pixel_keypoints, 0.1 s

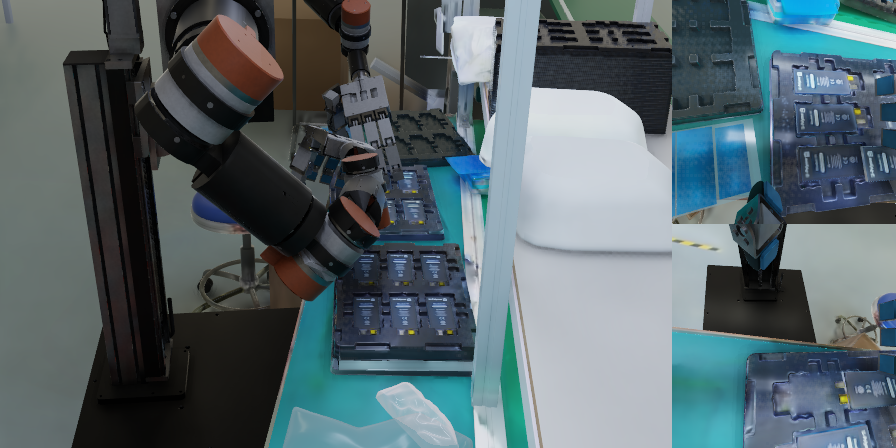R -58 -66 1807, -36 90 25, -45 7 -89, 137, tips -102 -35 149, -160 -195 131, -132 -216 127, -102 -232 126. L 57 -161 2029, 21 72 66, 57 46 -68, 140, tips -105 37 147, -155 202 129, -125 218 128, -91 229 130. Base. Camera 872, 0 -88 -47

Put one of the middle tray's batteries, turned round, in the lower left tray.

R493377502491453503454458500t500500500i500500500m500500500r500499500 L514338502546422501504379503t500501500i500499500m500500500r500500500 B500500500
